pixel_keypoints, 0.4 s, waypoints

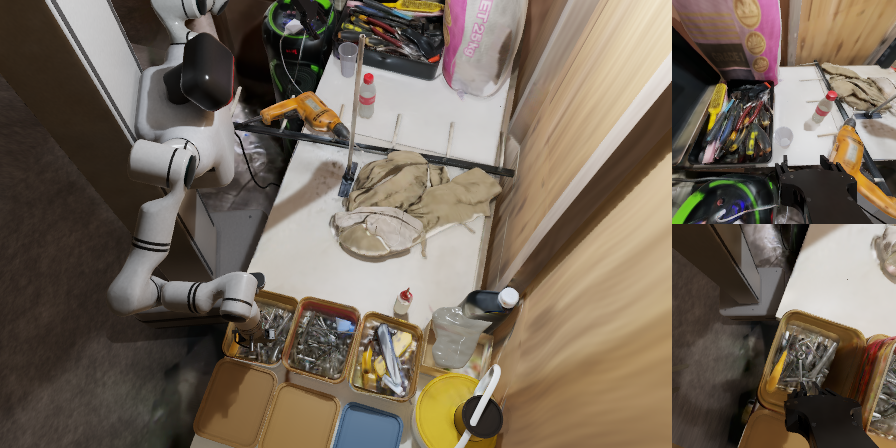R -184 286 1260, 0 45 89, 100 -8 5, 18. L -51 -590 1560, 51 52 69, -31 86 -42, 64. Camera 1327, 0 -45 -89

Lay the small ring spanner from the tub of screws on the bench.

R416663509416684509428682508
